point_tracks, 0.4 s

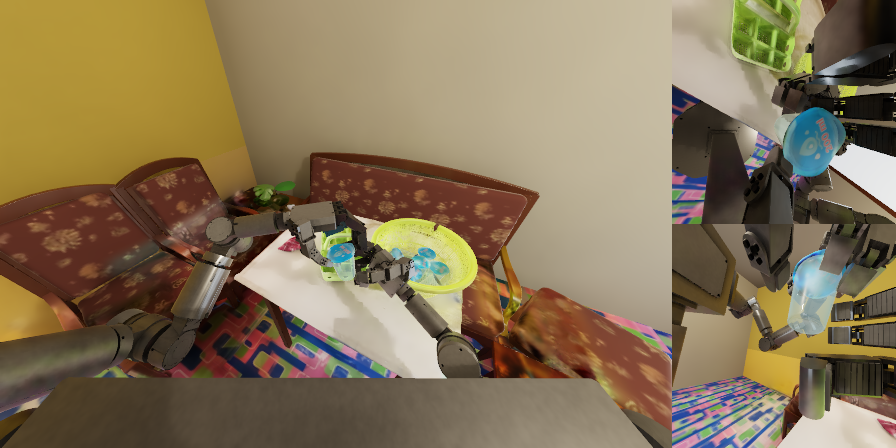R 41 115 485, -86 3 -51, 50 22 -84, 65, tips -59 -56 143, -78 -132 143, -52 -146 140, -6 -90 64. L 12 77 466, 24 94 23, 85 -32 43, 44, tips -57 80 130, -66 140 126, -33 139 122, -11 105 32. Base. Camera 664, 1 -78 -63
0: (385.8, 262.4, 0.546)
1: (343.2, 262.3, 0.521)
2: (362.1, 276.0, 0.450)
3: (-0.059, -0.056, 0.143)
4: (-0.078, -0.132, 0.143)
5: (-0.052, -0.146, 0.140)
6: (-0.006, -0.090, 0.064)
10: (328.9, 208.7, 0.439)
11: (351.4, 250.3, 0.480)
12: (330.0, 260.4, 0.453)
13: (-0.057, 0.080, 0.130)
14: (-0.066, 0.140, 0.126)
15: (-0.033, 0.139, 0.122)
16: (-0.011, 0.105, 0.032)
base: (0.000, 0.000, 0.000)

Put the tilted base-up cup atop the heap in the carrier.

0: (394.8, 260.9, 0.539)
1: (351.1, 261.3, 0.524)
2: (369.5, 274.9, 0.449)
4: (-0.078, -0.131, 0.143)
5: (-0.051, -0.145, 0.140)
10: (328.9, 208.7, 0.439)
11: (350.0, 251.0, 0.478)
12: (331.5, 259.6, 0.455)
15: (-0.033, 0.140, 0.122)
